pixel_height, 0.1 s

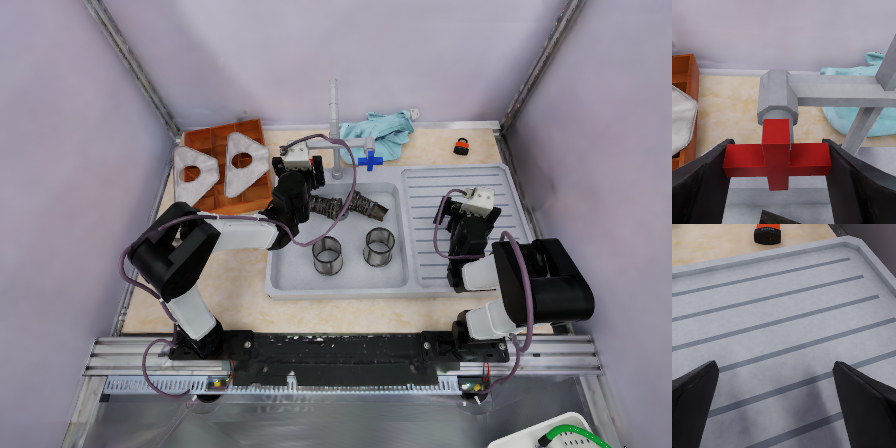R 319 760 467, 31 16 94, 95 -2 -31, 87. L -108 668 562, 0 2 100, 100 -3 0, 64. Camera 855, -3 87 49, 100 3 0

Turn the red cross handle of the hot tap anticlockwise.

R463208095 L303162189501499434480
